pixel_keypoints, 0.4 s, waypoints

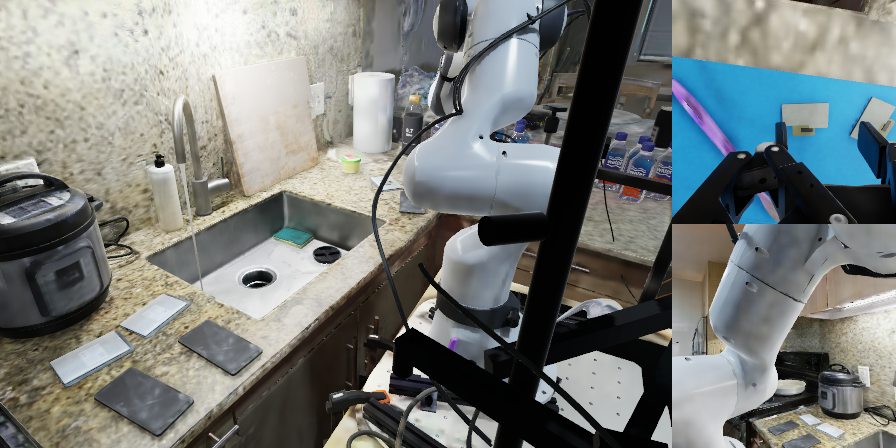R 401 -131 1362, 1 89 46, -90 -19 40, 56. Camera 577, 0 -88 -47

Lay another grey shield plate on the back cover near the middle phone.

R638380496644438499622434495
